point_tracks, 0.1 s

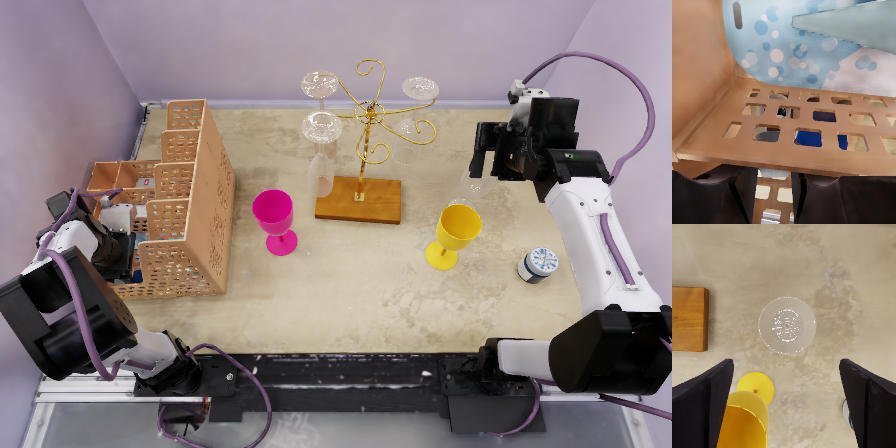R 320 -118 783, 2 -32 95, 100 3 -1, 87. L -474 115 869, -15 26 95, 99 1 15, 24. Camera 859, 0 -48 -88
0: (522.1, 176.9, 0.669)
1: (469.3, 163.9, 0.783)
2: (522.8, 165.6, 0.783)
10: (99.6, 267.8, 0.754)
11: (132.9, 275.9, 0.872)
12: (111.8, 276.1, 0.866)

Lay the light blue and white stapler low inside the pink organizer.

0: (520.2, 182.5, 0.681)
1: (468.2, 172.7, 0.797)
2: (521.1, 174.1, 0.796)
10: (100.2, 268.7, 0.756)
11: (129.7, 277.0, 0.872)
12: (116.5, 277.1, 0.868)
